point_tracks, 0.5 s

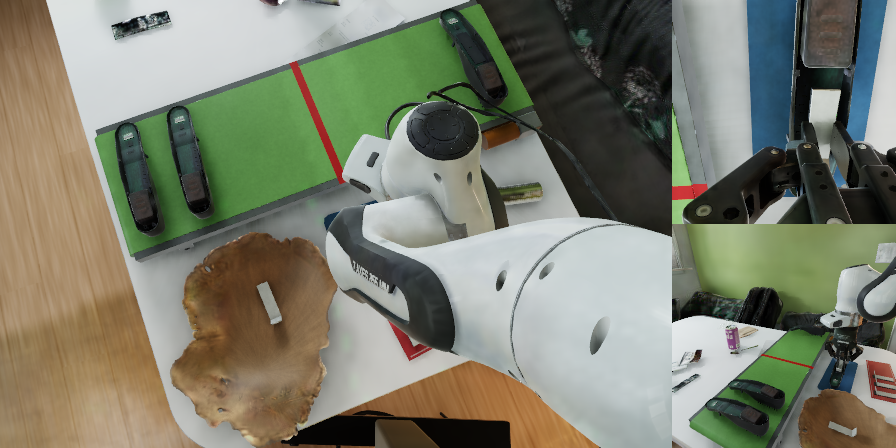R 92 -4 818, -2 25 97, 31 92 -23, 18. Camera 854, 1 -24 -97
0: (405.2, 199.0, 0.702)
1: (389.6, 210.3, 0.823)
2: (397.5, 232.4, 0.814)

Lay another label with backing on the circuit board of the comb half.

0: (403.3, 197.1, 0.699)
1: (390.8, 213.3, 0.818)
2: (395.2, 225.1, 0.813)
